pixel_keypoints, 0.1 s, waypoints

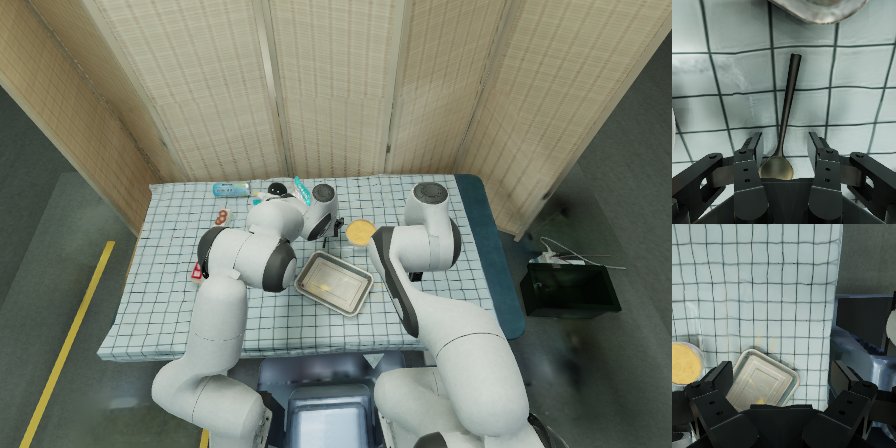R 203 107 1044, 4 52 85, 5 85 -52, 85. L -38 16 1458, 0 34 94, -100 -1 0, 41. Camera 1253, -1 -54 -84

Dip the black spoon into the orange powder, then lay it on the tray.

L487494486483506490496507489
